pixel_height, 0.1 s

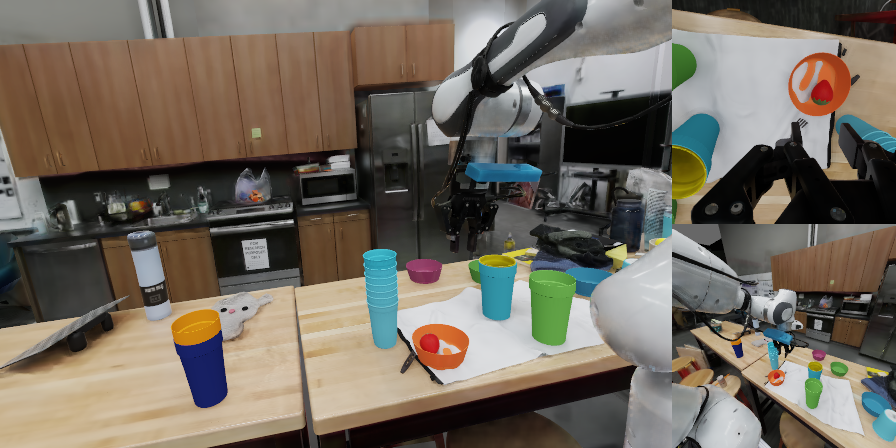R 244 244 685, -10 99 -6, -95 -12 -28, 39. Camera 491, -2 24 97, 100 9 0

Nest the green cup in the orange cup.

R487250233504501498499
